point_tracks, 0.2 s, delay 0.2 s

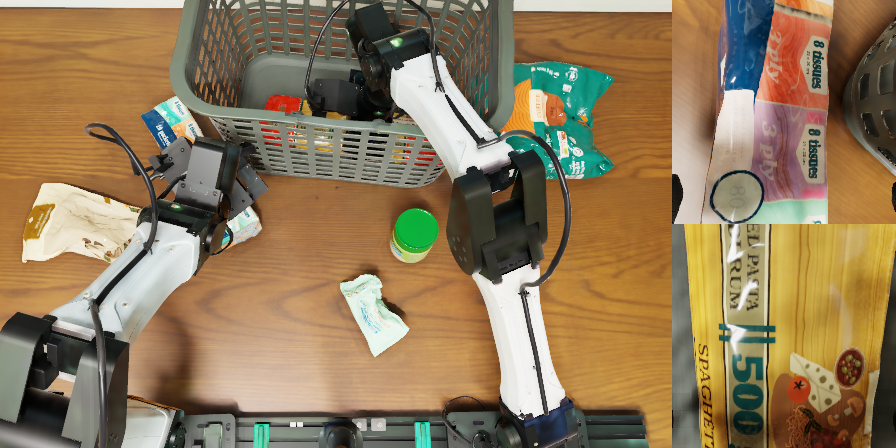R 35 -158 952, -23 21 95, 10 -96 24, 101. L -183 -45 879, -11 -23 97, 80 -59 -5, 102. Camera 902, 3 -33 -94
0: (379.5, 98.4, 0.838)
1: (353.9, 163.1, 0.937)
2: (360.8, 95.5, 0.967)
10: (208.3, 210.8, 0.763)
11: (248.5, 170.5, 0.876)
12: (185.5, 218.1, 0.882)

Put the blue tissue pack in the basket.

0: (410.7, 66.7, 0.775)
1: (355.1, 132.3, 0.861)
2: (379.8, 68.1, 0.902)
10: (209.9, 213.5, 0.813)
11: (248.5, 180.3, 0.929)
12: (187.7, 223.8, 0.931)
